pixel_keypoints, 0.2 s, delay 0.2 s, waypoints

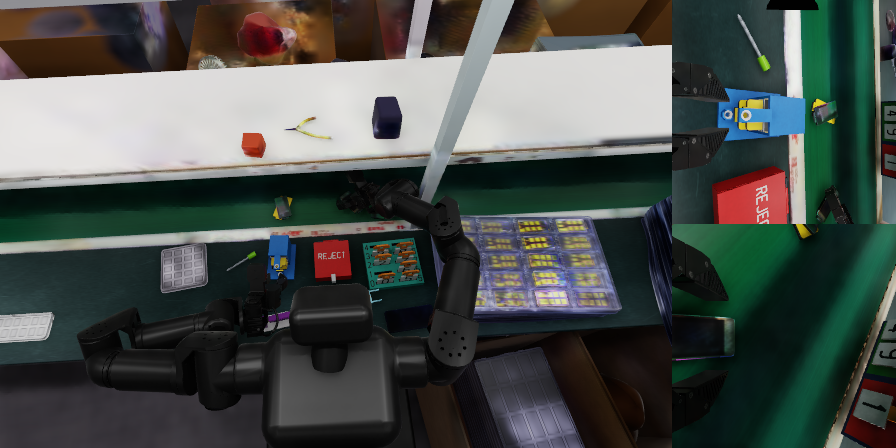R 44 -104 1476, -39 -5 92, 77 -57 29, 81. L -198 175 1226, 1 -22 98, 100 -1 -1, 31. Camera 1274, -2 -46 -89

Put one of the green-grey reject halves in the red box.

R525460499506465505517454494 L432602501447581501431581501
